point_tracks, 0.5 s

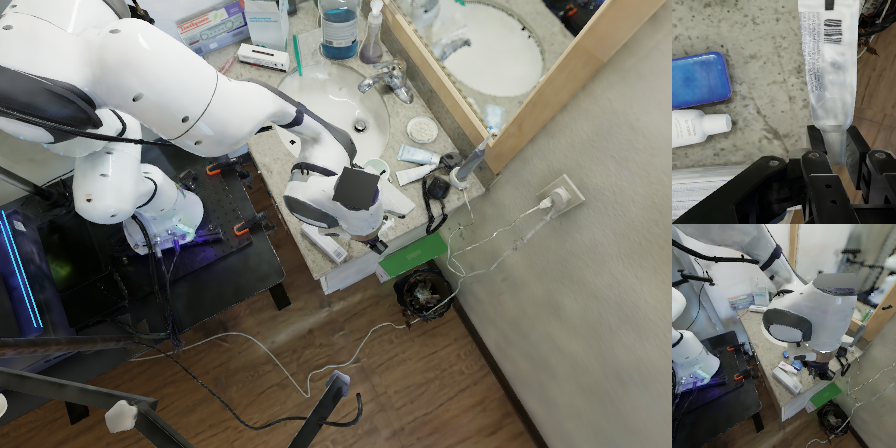R 72 37 894, 12 26 96, 70 66 -27, 18. Camera 957, 0 -30 -95
0: (362.6, 226.6, 0.779)
1: (359.5, 233.7, 0.899)
2: (370.4, 244.0, 0.889)

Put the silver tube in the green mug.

0: (375.6, 172.2, 0.749)
1: (364.5, 204.7, 0.851)
2: (371.8, 208.9, 0.845)
